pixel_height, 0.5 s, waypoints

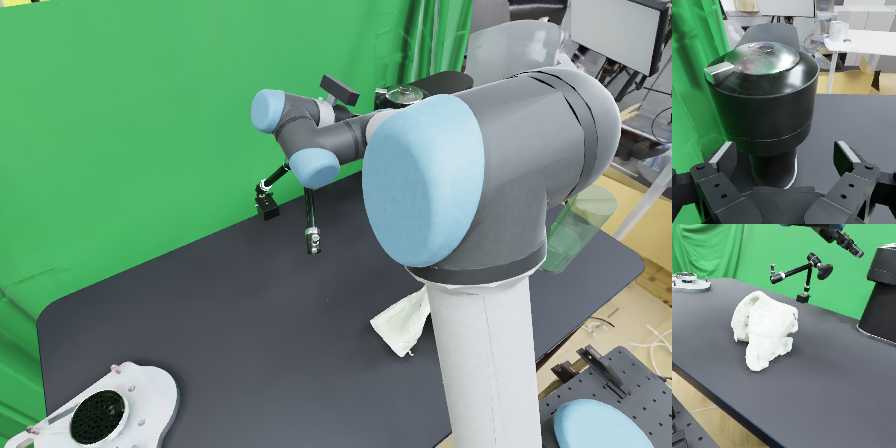R 86 483 750, 73 46 51, 58 -1 -82, 85. Camera 748, 0 73 68, 100 0 0

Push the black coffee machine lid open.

R369128249501502499501
